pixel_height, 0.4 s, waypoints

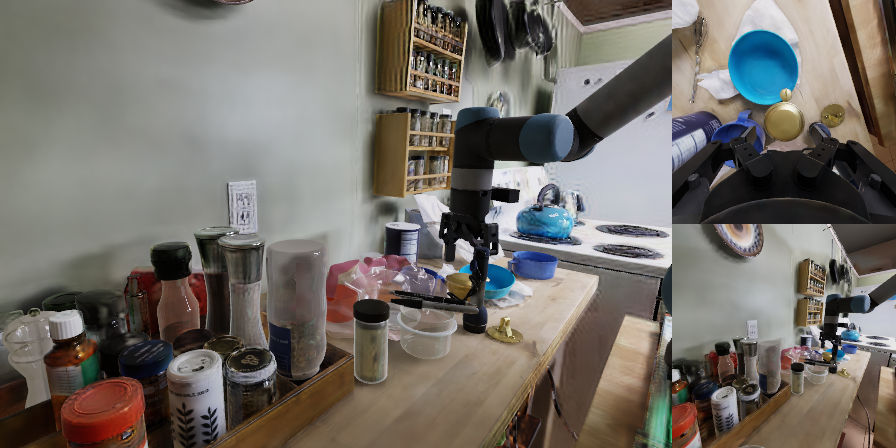R 262 225 703, 0 100 0, 35 0 -94, 85. Camera 320, 0 20 98, 100 -1 0

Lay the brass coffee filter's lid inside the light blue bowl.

R465271081500500500500
